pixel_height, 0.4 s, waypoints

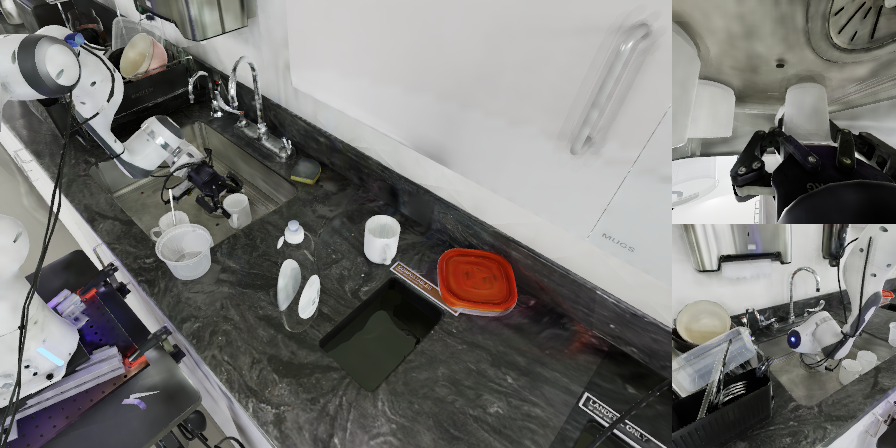R -276 856 910, 73 51 -45, 53 0 85, 71. Camera 924, 1 71 70, 100 -1 0

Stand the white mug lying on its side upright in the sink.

R240209058499497499460
